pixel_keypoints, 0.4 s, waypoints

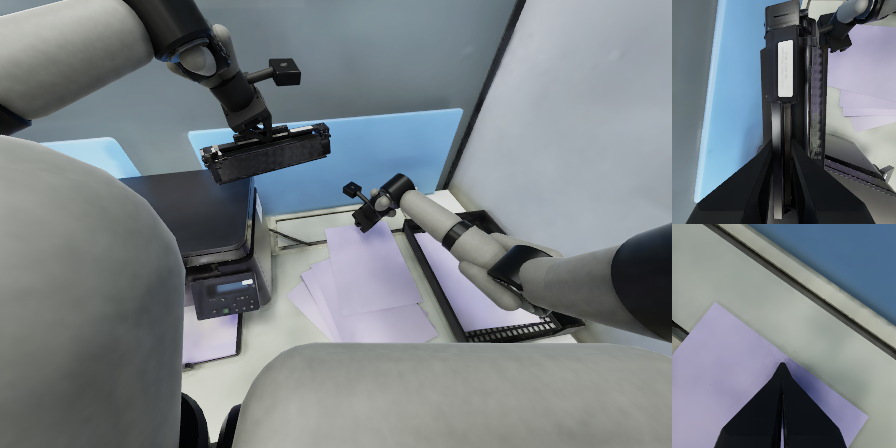R 70 0 768, -36 36 86, 68 -53 51, 0. L -142 -180 476, 21 31 93, 42 83 -37, 18. Base. Camera 577, 0 -69 -72

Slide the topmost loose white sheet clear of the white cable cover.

R539479506518504505522499505 L392290500432371507428361493 B500500500
